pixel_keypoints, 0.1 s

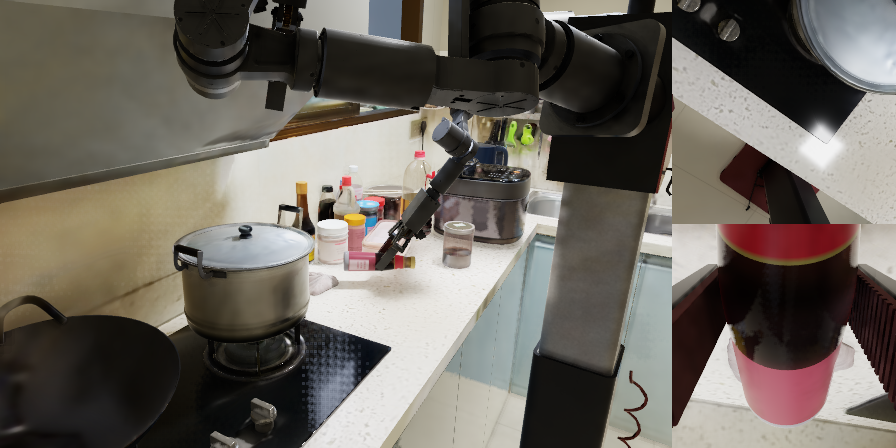R 117 98 1274, -57 78 26, -1 30 -95, 49. L -84 -167 657, -20 88 43, -9 -45 89, 86. Camera 529, 0 -95 -31

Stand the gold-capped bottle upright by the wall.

R571502499543552484544558515 L453177500440305500438332500
